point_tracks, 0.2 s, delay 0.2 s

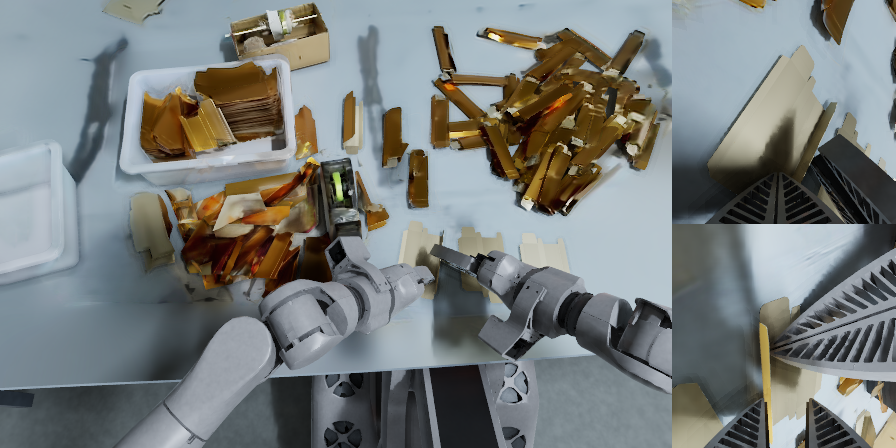R 188 54 763, -47 -24 85, -74 -41 -53, 27. L 159 93 766, 60 -5 80, 61 -61 -50, 0. Camera 748, -1 -42 -91
0: (498.6, 279.3, 0.661)
1: (452.4, 260.1, 0.776)
2: (436.0, 250.0, 0.751)
10: (392.5, 288.8, 0.670)
11: (431.1, 273.9, 0.761)
12: (422.9, 280.2, 0.771)

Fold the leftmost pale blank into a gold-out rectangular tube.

0: (500.8, 280.0, 0.665)
1: (454.4, 260.7, 0.779)
2: (438.0, 250.5, 0.754)
10: (393.2, 288.6, 0.663)
11: (431.8, 273.7, 0.753)
12: (423.5, 280.1, 0.763)
